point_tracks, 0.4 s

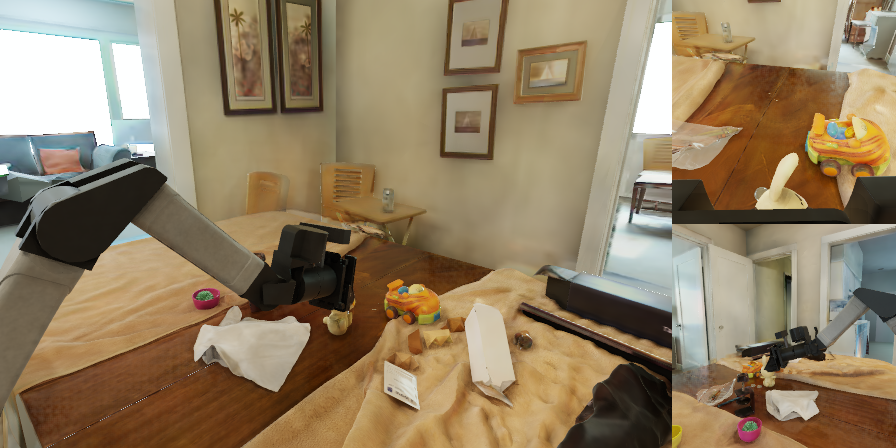R 12 148 775, 47 4 88, 87 14 -47, 36. Camera 437, 0 -96 -29
0: (310.3, 307.1, 0.669)
1: (329.9, 295.0, 0.788)
2: (354.5, 301.4, 0.762)

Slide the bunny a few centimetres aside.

0: (318.8, 306.3, 0.646)
1: (344.9, 295.0, 0.757)
2: (354.1, 297.5, 0.748)
